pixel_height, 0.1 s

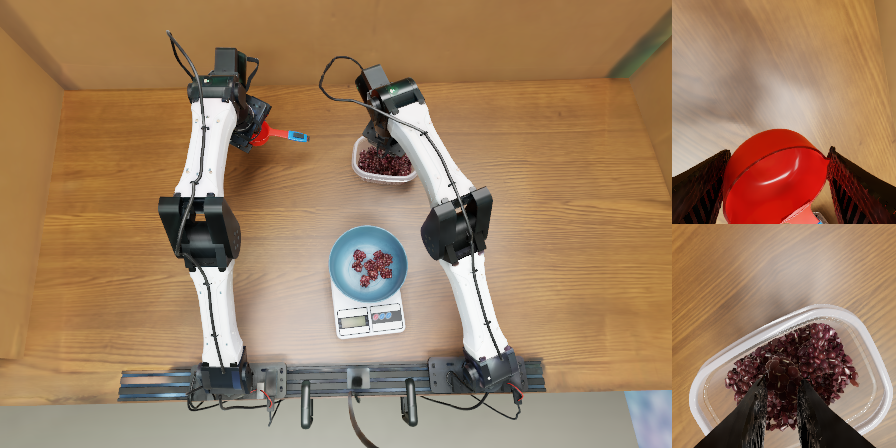R 119 802 486, 15 96 24, 83 1 -56, 19. L -201 779 512, 3 95 32, 44 -30 85, 64. Camera 903, -1 94 34, 100 1 0

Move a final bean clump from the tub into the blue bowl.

R388145118498482497497 L253130124500500500495
